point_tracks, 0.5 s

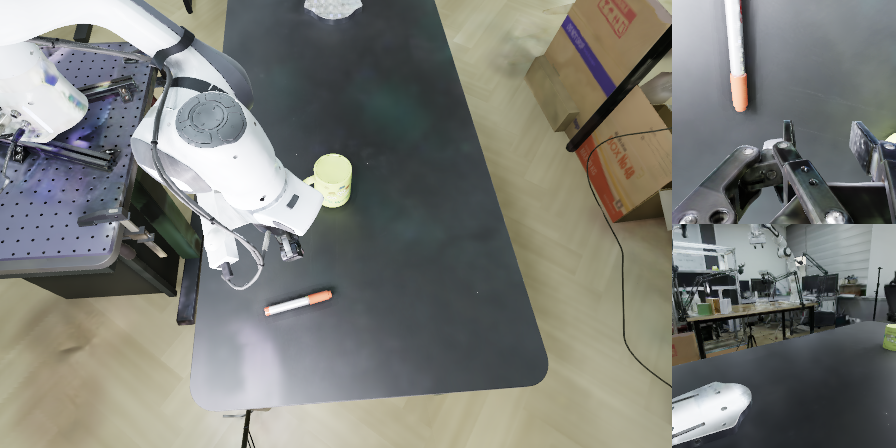R -78 29 697, 15 40 90, -29 -85 43, 47. Camera 768, 2 -46 -89
0: (274.7, 211.4, 0.589)
1: (298.3, 255.6, 0.683)
2: (289.4, 224.2, 0.711)

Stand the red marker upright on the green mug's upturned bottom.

0: (297.6, 248.6, 0.596)
1: (302.6, 292.1, 0.687)
2: (294.4, 259.4, 0.716)
